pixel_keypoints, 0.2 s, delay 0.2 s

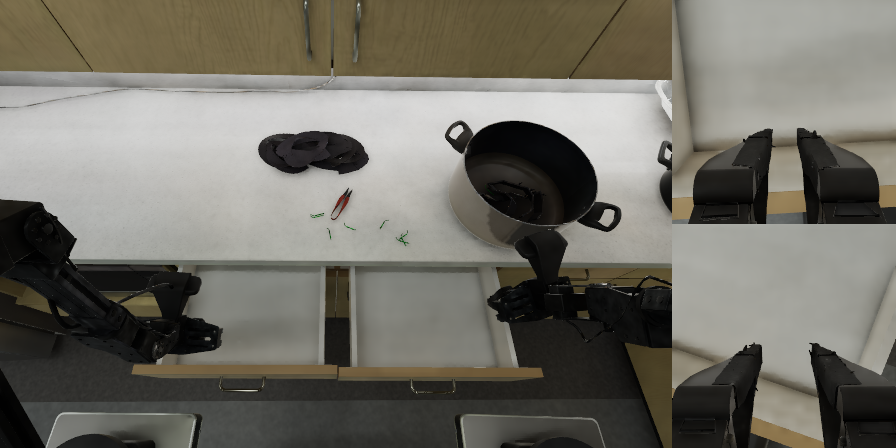R 327 152 678, -23 18 96, 94 -20 26, 28. L -289 227 714, 2 17 99, 100 5 -3, 14. Camera 766, 1 -46 -89

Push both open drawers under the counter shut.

R697670513642663510657659506 L321716476356706475343706474
